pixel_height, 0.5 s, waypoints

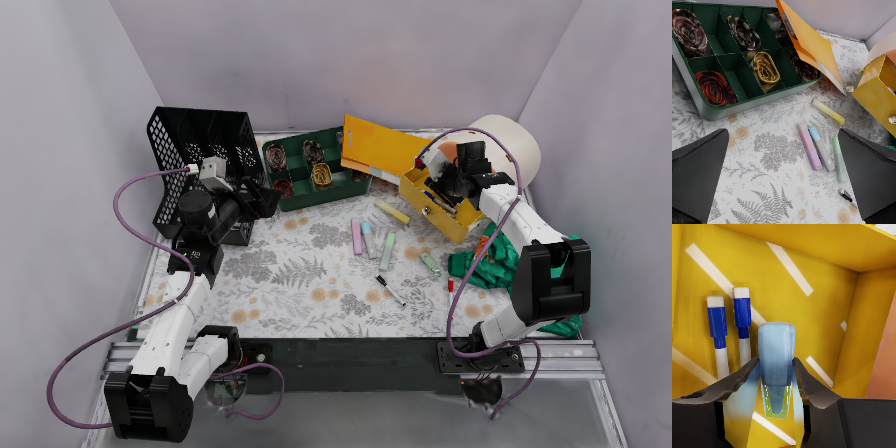R 276 812 589, -23 75 62, 61 -38 69, 26. L -187 697 505, 39 18 90, 83 -49 -26, 90. Camera 955, -2 86 52, 100 2 0

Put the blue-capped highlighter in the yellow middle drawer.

R445192144499501500515 L262193258
